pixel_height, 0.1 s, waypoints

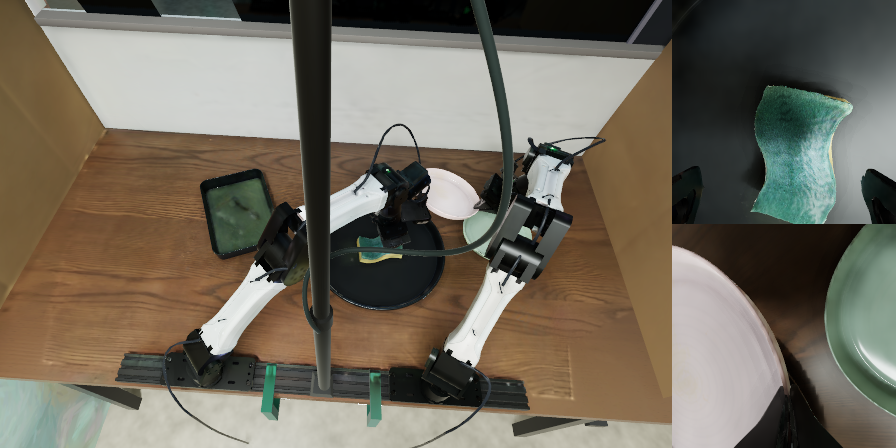R 393 802 604, -41 87 27, 77 48 -42, 3. L 157 829 541, 16 97 17, 25 13 -96, 85. Camera 923, 2 83 56, 100 -2 0

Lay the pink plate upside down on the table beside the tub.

R479206120500499499497 L405212157562574494501
